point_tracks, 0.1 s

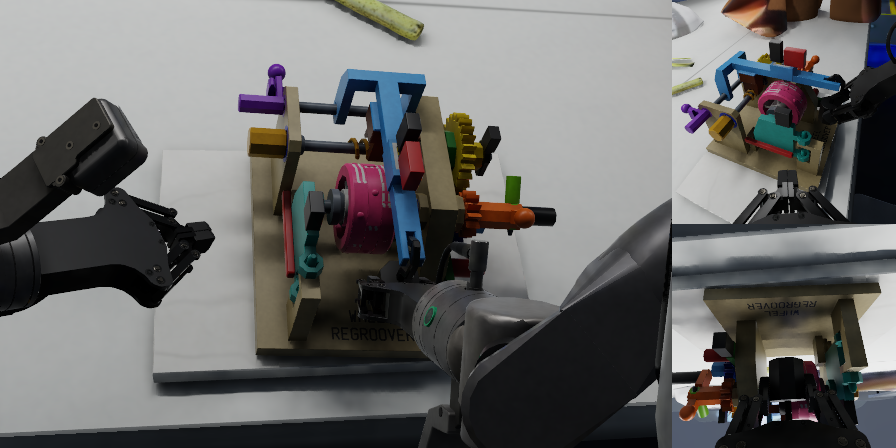R 50 53 753, -20 -12 97, -98 -4 -20, 32. L -99 10 692, 74 -10 67, 49 77 -42, 0. Camera 750, 19 -56 -81
0: (444.1, 322.0, 0.636)
1: (428.9, 290.4, 0.758)
2: (366.8, 288.7, 0.748)
10: (50.3, 257.5, 0.612)
11: (208.4, 247.6, 0.688)
12: (197.0, 226.8, 0.696)

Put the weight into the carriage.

0: (443.9, 323.8, 0.636)
1: (437.9, 292.5, 0.760)
2: (356.9, 290.5, 0.746)
10: (50.3, 257.7, 0.612)
11: (208.4, 247.8, 0.688)
12: (196.9, 227.0, 0.696)
